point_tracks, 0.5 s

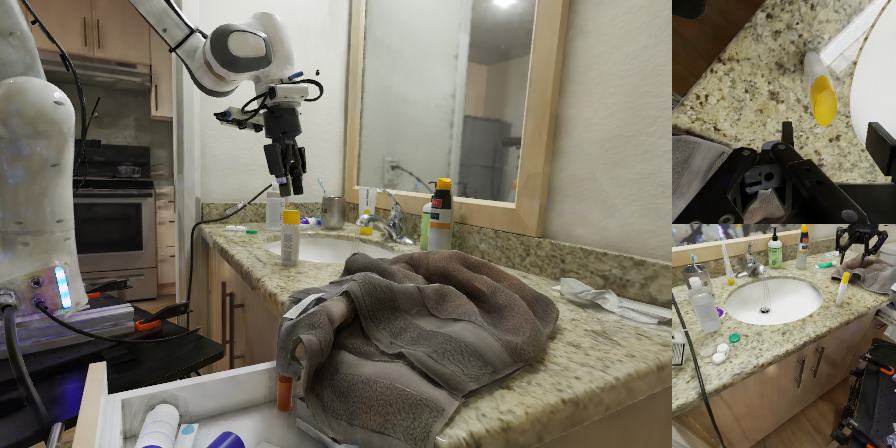R -91 -67 799, 13 99 9, 32 -12 94, 57. Camera 205, 4 -99 -14
0: (283.6, 133.3, 0.788)
1: (283.4, 192.7, 0.762)
2: (299.6, 191.0, 0.835)

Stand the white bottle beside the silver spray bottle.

0: (283.1, 152.9, 0.795)
1: (282.8, 212.4, 0.769)
2: (298.9, 209.0, 0.842)
